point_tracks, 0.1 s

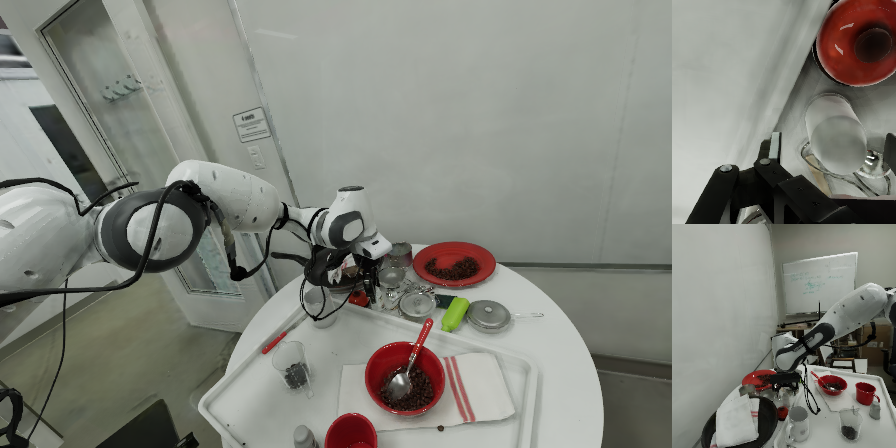R 123 213 823, 25 89 37, 23 -43 88, 71. Camera 597, -24 -89 -39
0: (368.2, 260.6, 0.779)
1: (374.7, 304.1, 0.784)
2: (377.6, 284.6, 0.863)

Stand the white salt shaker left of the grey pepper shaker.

0: (369.7, 262.5, 0.782)
1: (375.9, 305.5, 0.789)
2: (378.7, 285.6, 0.868)
